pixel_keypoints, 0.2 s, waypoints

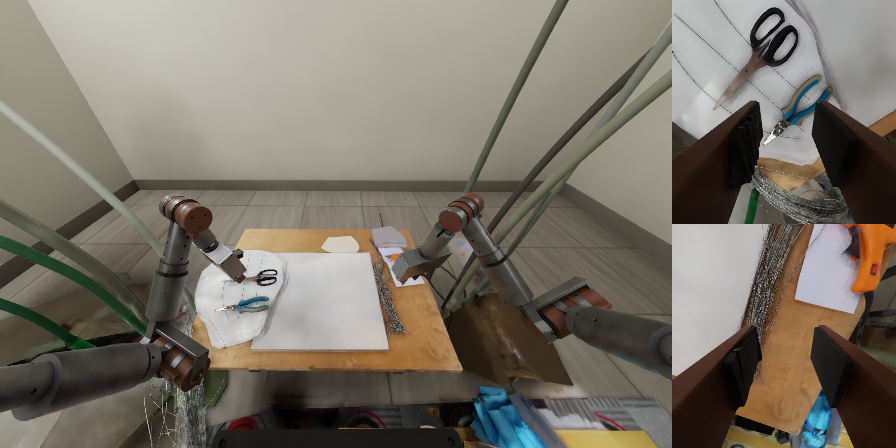R 228 168 721, -10 62 78, 93 -22 29, 37. L -304 154 694, 13 67 73, 79 37 -48, 35. Base. Camera 699, 0 -79 -61

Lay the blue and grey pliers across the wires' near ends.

done
